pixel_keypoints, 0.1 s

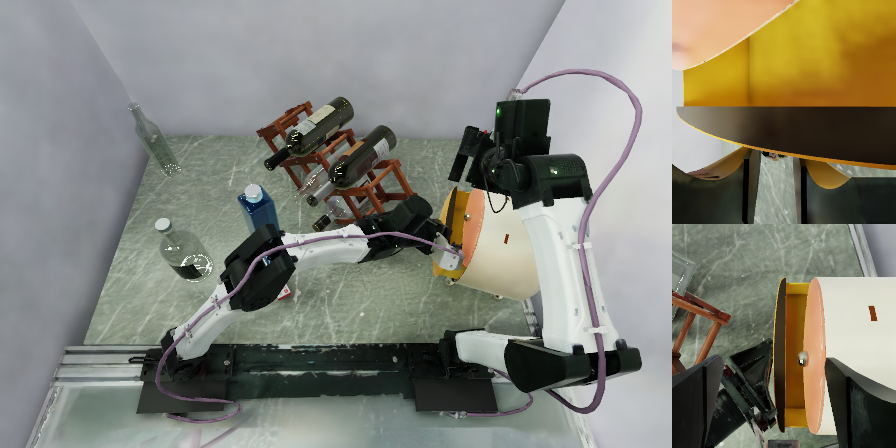R 286 -98 676, 18 -28 94, 96 27 -10, 73. L 257 8 845, 85 -1 52, -21 91 36, 21. Camera 854, 4 -52 -85

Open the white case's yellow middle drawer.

R656444500616419501665438500 L561504500595511496598498503
